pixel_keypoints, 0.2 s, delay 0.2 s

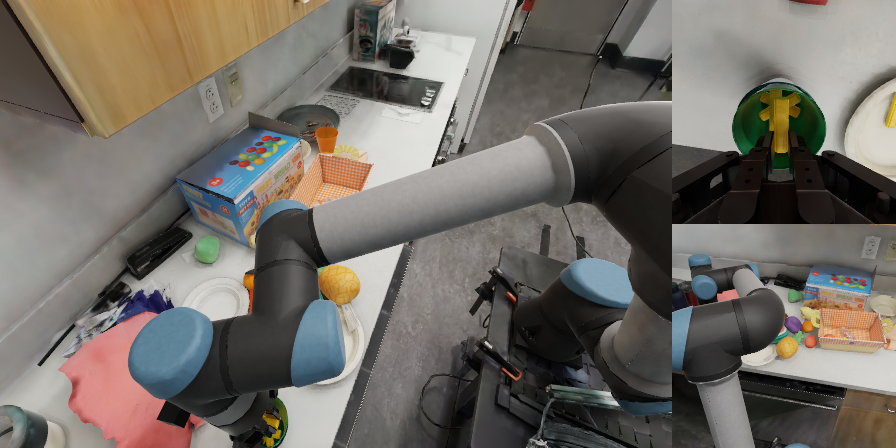R -106 312 499, 17 69 71, 21 -73 65, 13. Camera 685, 0 -67 -74

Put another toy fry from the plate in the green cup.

R404761503428820493439770512
